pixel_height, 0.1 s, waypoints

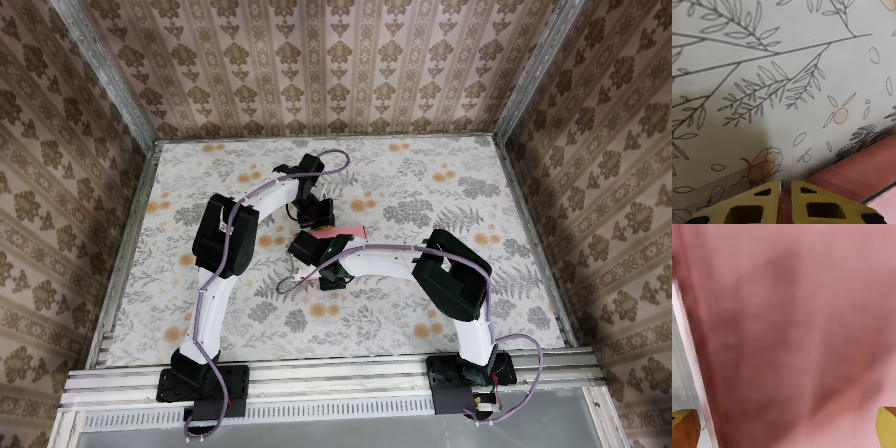R 0 901 426, 0 88 47, -12 -46 88, 76. L -9 910 544, 46 89 -2, 89 -46 -1, 0. Camera 935, 1 86 52, 100 -1 0

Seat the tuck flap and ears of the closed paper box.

R329259047504502506501 L329227023500500500500
